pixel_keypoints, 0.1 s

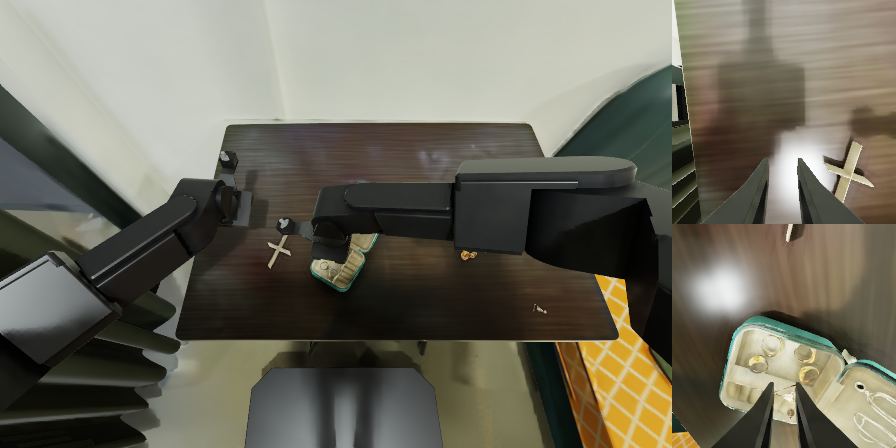R -6 63 633, 0 50 87, 19 -85 49, 16. L -208 -19 644, 2 14 99, 100 7 -3, 21. Base. Camera 637, 0 -50 -87

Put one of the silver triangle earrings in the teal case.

R497505502496556504499537499 L381469500416488500394486500 B500500500
